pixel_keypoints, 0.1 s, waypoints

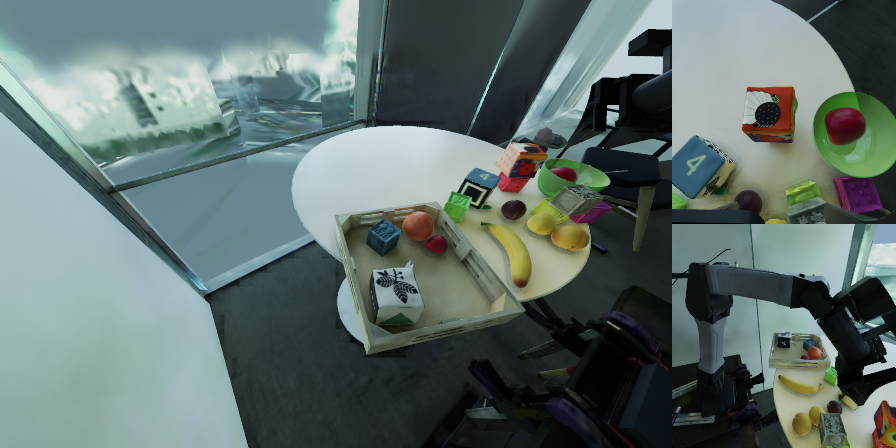R 562 -176 464, 8 5 100, 99 10 -8, 74. Camera 423, 0 -69 -72

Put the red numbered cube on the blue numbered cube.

R792326632708363599749367600
